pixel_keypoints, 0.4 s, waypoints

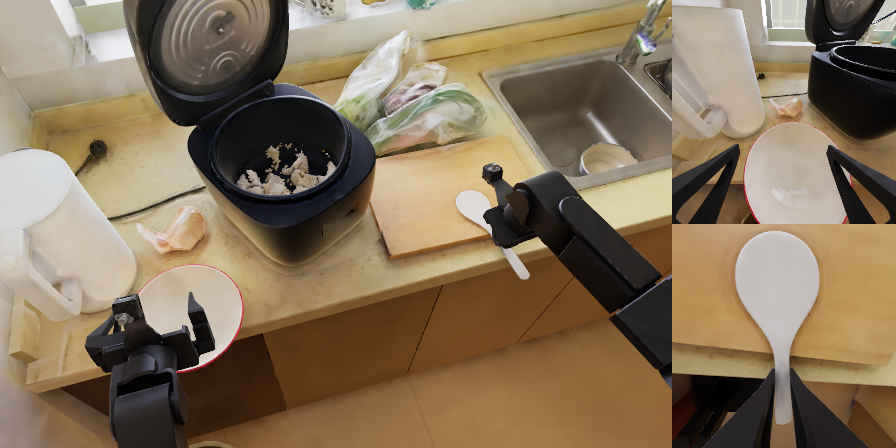R 300 26 875, -4 41 91, 92 -34 19, 16. L -253 120 675, -26 -55 79, 96 -22 16, 99. Camera 773, 0 -56 -83

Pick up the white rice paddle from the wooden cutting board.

R690477499656524499671516498 L317731500361613499279643500
